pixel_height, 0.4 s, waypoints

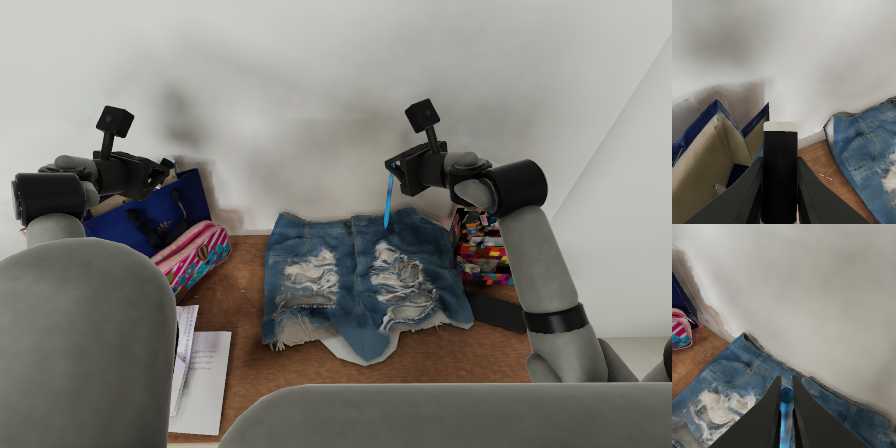R 104 366 522, -57 40 71, 79 2 62, 6. L -339 379 520, 31 49 81, 93 1 -36, 20. Base. Camera 687, 0 71 70, 100 0 0

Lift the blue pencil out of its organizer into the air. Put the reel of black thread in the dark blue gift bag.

R340177317503468503494 L133165303503523499480 B500500500
